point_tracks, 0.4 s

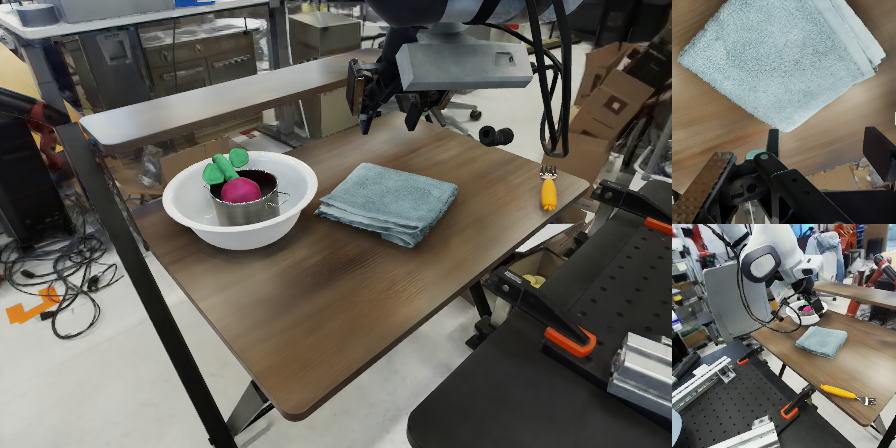R 71 -135 576, -17 52 84, -96 12 -27, 64. Camera 374, -1 -81 -59
0: (417.3, 48.1, 0.476)
1: (416.1, 123.0, 0.587)
2: (359.2, 126.6, 0.565)

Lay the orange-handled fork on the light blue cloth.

0: (469.3, 34.5, 0.473)
1: (462.6, 121.4, 0.574)
2: (408.1, 119.3, 0.561)
